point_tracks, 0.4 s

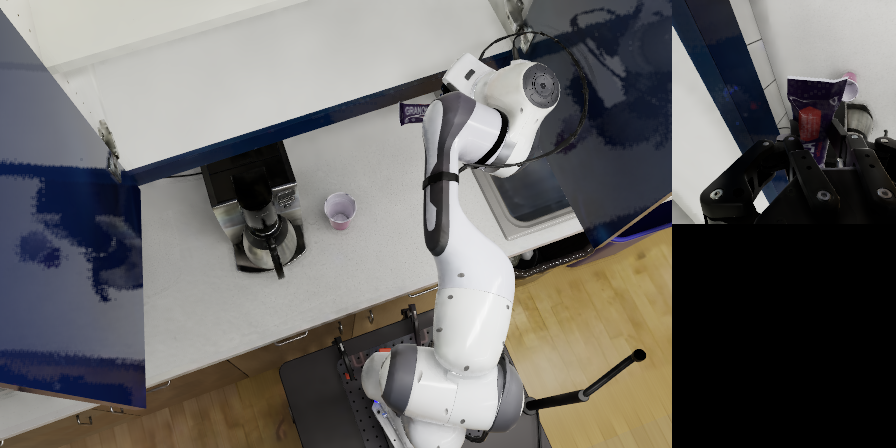R 214 -229 1228, -27 -7 96, 4 100 8, 34. Camera 1693, 0 -34 -94
0: (468.9, 104.5, 1.112)
1: (440.0, 98.6, 1.225)
2: (440.8, 125.2, 1.230)

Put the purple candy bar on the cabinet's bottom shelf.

0: (471.2, 61.7, 1.018)
1: (439.0, 64.5, 1.131)
2: (439.3, 75.4, 1.134)
